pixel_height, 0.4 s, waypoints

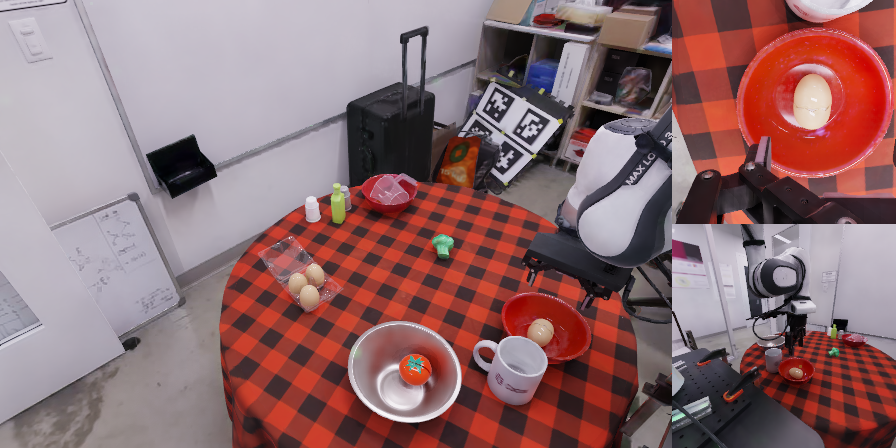R 382 602 514, -1 100 1, -77 -1 64, 88. Camera 738, -3 62 78, 100 5 0

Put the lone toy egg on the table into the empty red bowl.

R557294143498501499501
